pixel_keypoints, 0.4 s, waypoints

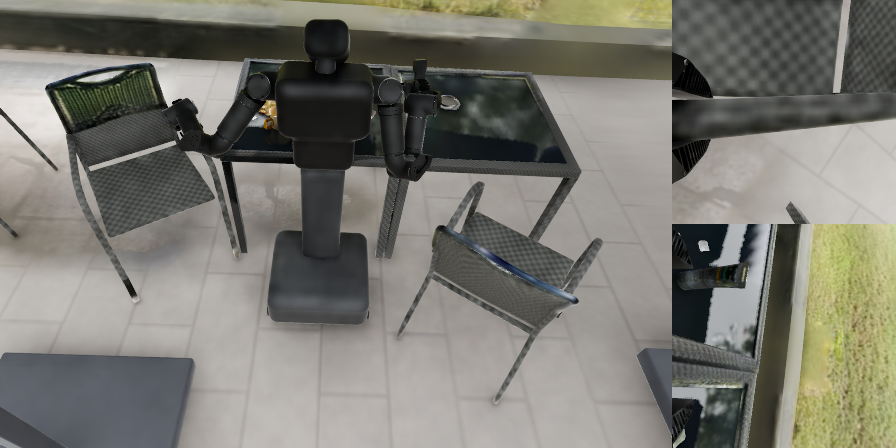R 296 -633 1947, -25 -53 81, 97 -16 19, 94. L -677 -398 2107, -22 24 95, 83 -46 31, 30. Camera 1299, 4 -64 -76

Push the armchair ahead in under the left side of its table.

L343344512347360509344363512
